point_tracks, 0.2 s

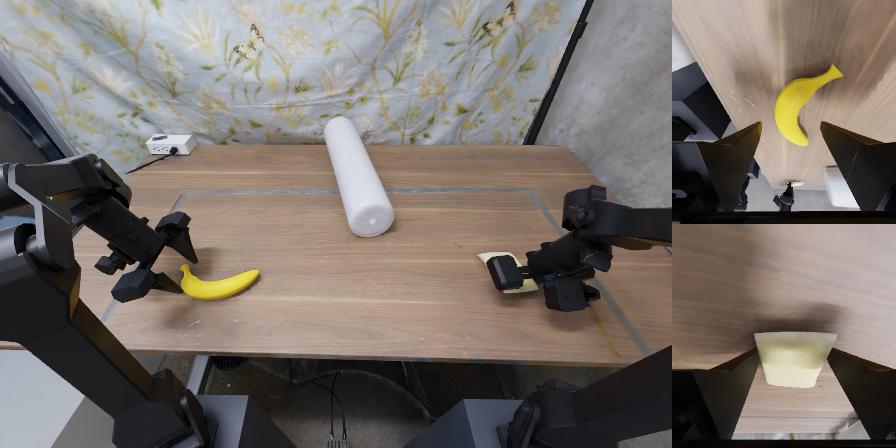R 383 118 599, -4 48 88, -99 9 -10, 73. L -301 100 565, 42 66 63, 4 -70 71, 69. Camera 542, -2 -69 -72
0: (558.2, 258.6, 0.494)
1: (536.8, 277.0, 0.604)
2: (496.1, 281.8, 0.595)
10: (133.5, 235.8, 0.490)
11: (194.1, 256.5, 0.597)
12: (175.6, 293.1, 0.534)

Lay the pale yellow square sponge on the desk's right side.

0: (557.9, 259.0, 0.494)
1: (539.4, 277.0, 0.605)
2: (493.0, 282.5, 0.594)
10: (137.6, 240.0, 0.496)
11: (197.0, 260.2, 0.602)
12: (178.8, 296.6, 0.538)
